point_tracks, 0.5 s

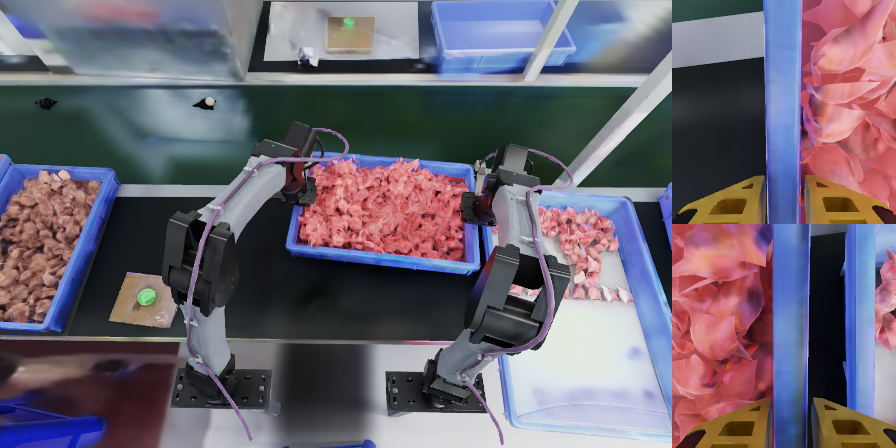R 325 -20 902, 5 17 98, 99 12 -7, 15. L -91 -60 930, 4 23 97, 99 10 -7, 15. Camera 894, -1 -48 -88
0: (491.7, 204.6, 0.784)
1: (466.2, 214.9, 0.903)
2: (481.4, 216.6, 0.901)
10: (291.1, 182.6, 0.813)
11: (305.9, 199.9, 0.929)
12: (291.7, 198.4, 0.931)

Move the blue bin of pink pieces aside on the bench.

0: (466.5, 203.7, 0.790)
1: (448.3, 215.0, 0.908)
2: (456.8, 216.0, 0.907)
10: (269.2, 181.7, 0.816)
11: (283.8, 198.9, 0.931)
12: (275.8, 198.1, 0.933)
